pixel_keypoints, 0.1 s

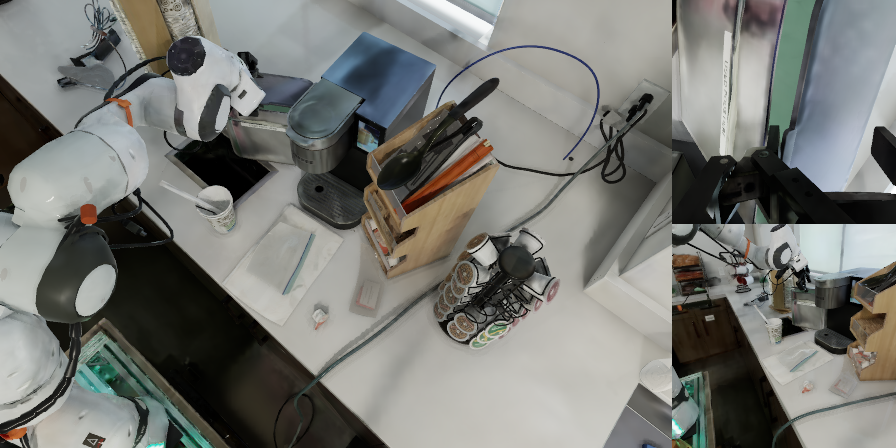R -187 -323 1074, 20 -12 97, 1 -99 -12, 68. Camera 1056, 0 -46 -89

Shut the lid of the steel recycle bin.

R399299490420343491419283490
